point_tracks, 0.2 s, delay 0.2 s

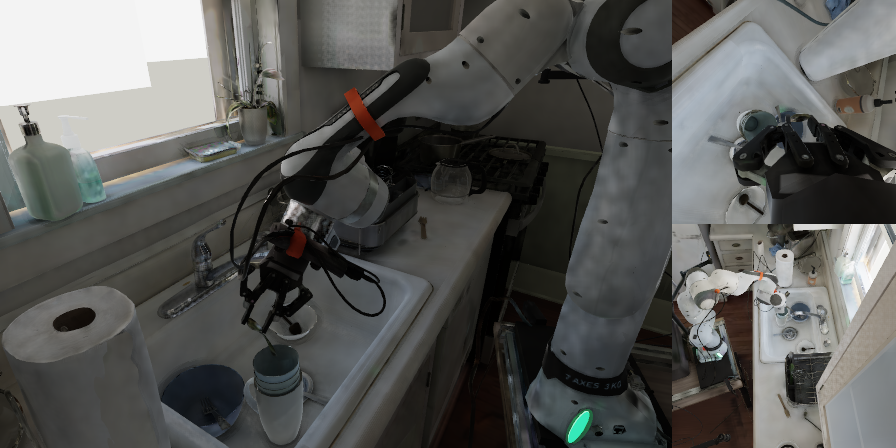R -140 171 705, -45 89 -3, -86 -45 -24, 32. Camera 582, 0 -90 -44
0: (287.4, 260.4, 0.708)
1: (269.5, 327.2, 0.711)
2: (242.6, 315.7, 0.699)

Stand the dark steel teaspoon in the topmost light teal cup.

0: (294.5, 283.6, 0.739)
1: (270.0, 344.4, 0.739)
2: (259.9, 340.3, 0.734)
